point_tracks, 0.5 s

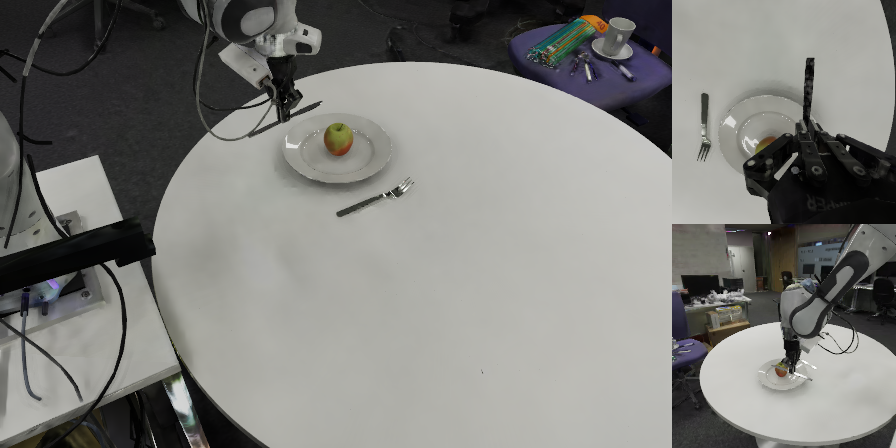R -116 -239 1223, 1 68 73, -63 -56 53, 9. Camera 852, 0 -68 -73
0: (278.8, 67.1, 1.136)
1: (287.3, 118.6, 1.216)
2: (279.6, 112.4, 1.231)

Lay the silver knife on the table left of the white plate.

0: (286.4, 49.1, 1.218)
1: (291.9, 97.9, 1.299)
2: (287.5, 93.9, 1.310)
